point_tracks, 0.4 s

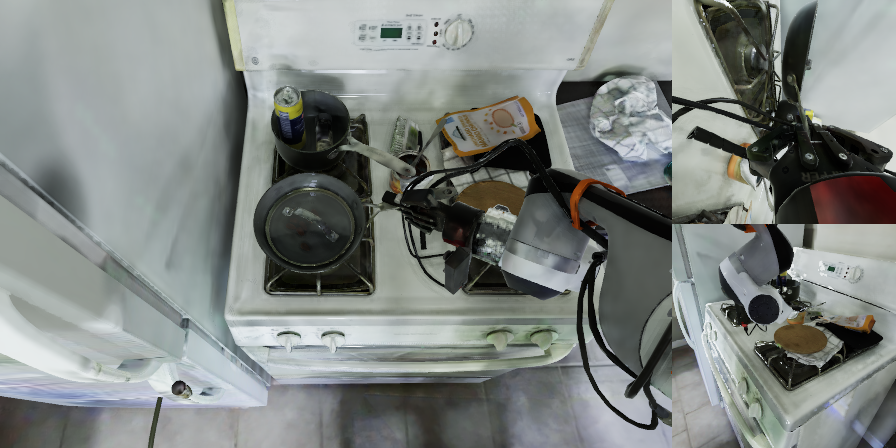R 101 -45 804, -84 -35 41, -23 -45 -86, 10. Camera 833, 0 -44 -90
0: (452.4, 222.1, 0.755)
1: (391.5, 203.6, 0.817)
2: (389.5, 195.4, 0.791)

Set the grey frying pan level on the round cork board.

0: (453.8, 221.4, 0.755)
1: (392.6, 201.4, 0.812)
2: (391.3, 196.0, 0.795)
